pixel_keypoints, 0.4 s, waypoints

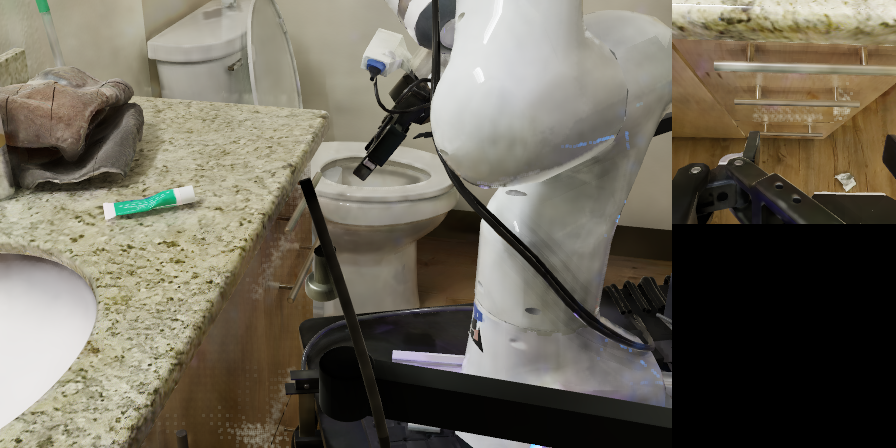R 42 -90 1255, -56 66 49, 21 -46 86, 87. Camera 499, 0 -88 -47

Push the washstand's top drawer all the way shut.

R575326502520436499533392502
